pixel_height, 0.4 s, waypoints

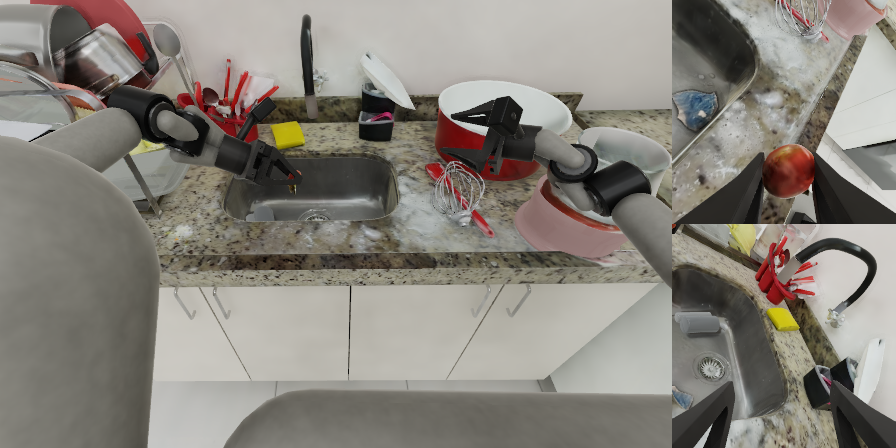R 202 317 529, -83 16 53, 33 -64 70, 60. L -85 372 478, 83 55 12, 46 -54 -70, 28. Base. Camera 532, -1 72 70, 100 2 0

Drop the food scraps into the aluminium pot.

R412157190515491499504 L341166184509515474494 B500500500
